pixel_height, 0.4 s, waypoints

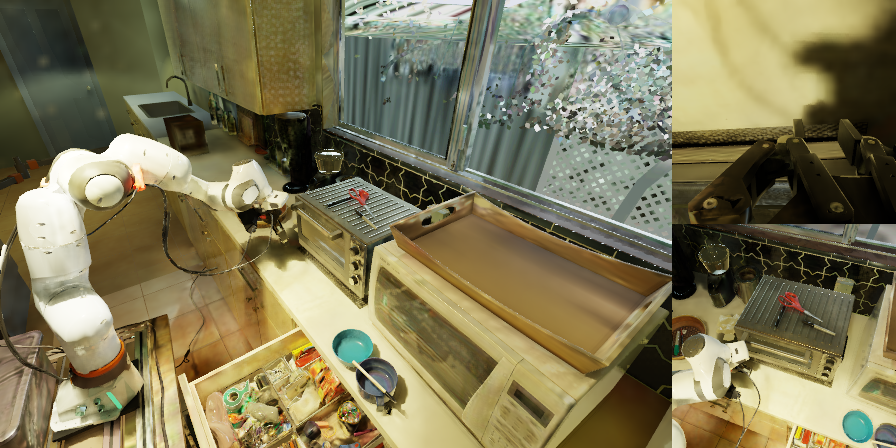R -196 711 1038, 31 95 6, -44 8 89, 36. Camera 822, 0 52 85, 100 0 0

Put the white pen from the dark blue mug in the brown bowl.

R292269119504548501501
